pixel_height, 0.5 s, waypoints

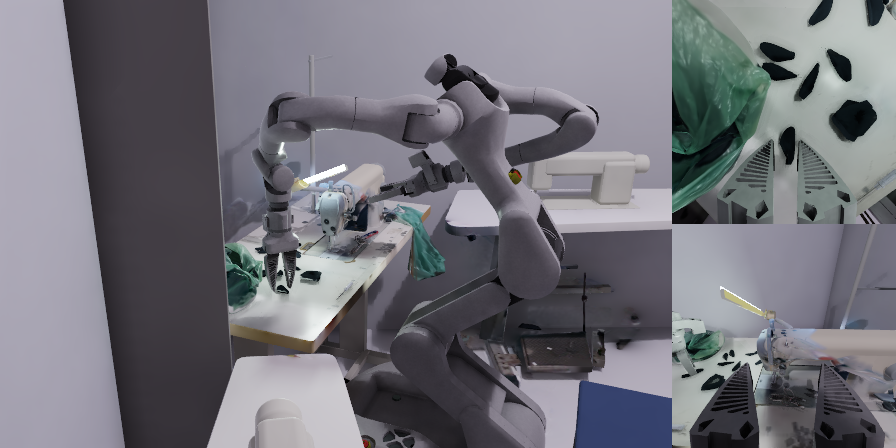R 138 630 2016, -87 37 33, 35 -1 94, 119. L -163 815 1711, 0 100 0, 90 0 44, 42. Camera 840, 0 34 94, 100 0 0

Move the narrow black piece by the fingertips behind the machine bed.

R377194210500500500499 L281286017500500500501
